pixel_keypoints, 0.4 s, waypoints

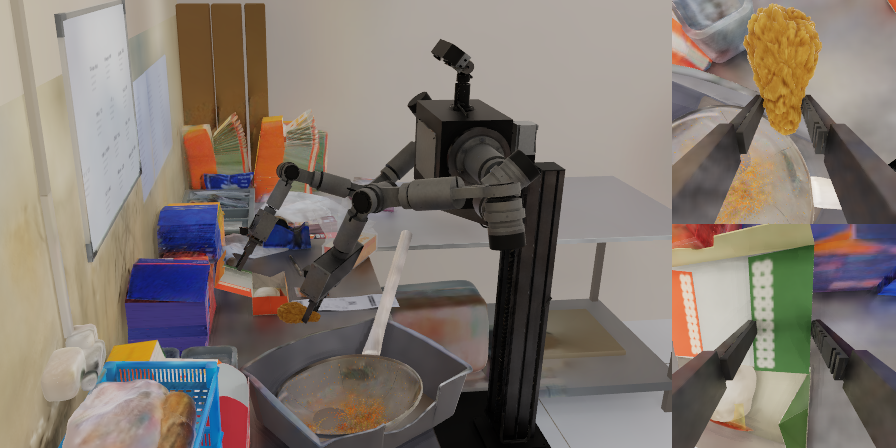R -278 119 2002, -48 88 -3, -21 -7 98, 46. L -55 195 1507, -36 78 52, 46 -34 82, 31. Camera 885, 0 -94 -34

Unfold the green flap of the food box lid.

R425507502406563501404559501 L494572500479627498470640502
